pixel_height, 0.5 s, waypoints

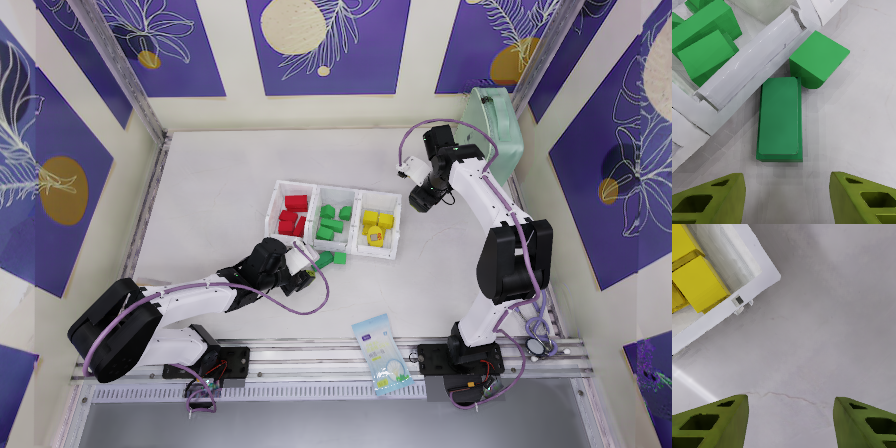R 226 807 550, -6 96 29, 67 -18 72, 41. L -87 891 390, 56 67 48, 57 10 -82, 40. Camera 946, -1 86 50, 100 1 0

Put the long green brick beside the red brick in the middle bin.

R424198138500500500499 L309264045503497498501
